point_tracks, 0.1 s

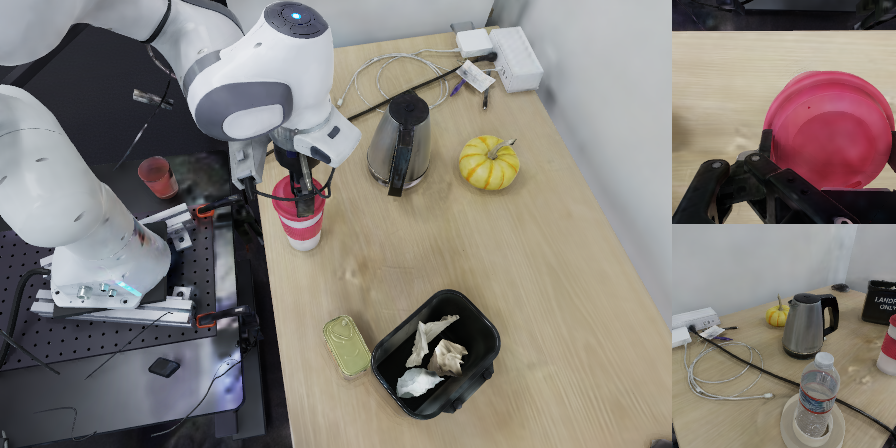R -65 -52 760, -7 49 87, -19 -86 47, 83. Camera 822, 0 -46 -89
0: (299.0, 151.3, 0.656)
1: (303.8, 219.4, 0.736)
2: (295.1, 171.2, 0.784)

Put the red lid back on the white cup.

0: (300.9, 151.9, 0.656)
1: (303.4, 211.6, 0.744)
2: (297.4, 180.1, 0.776)
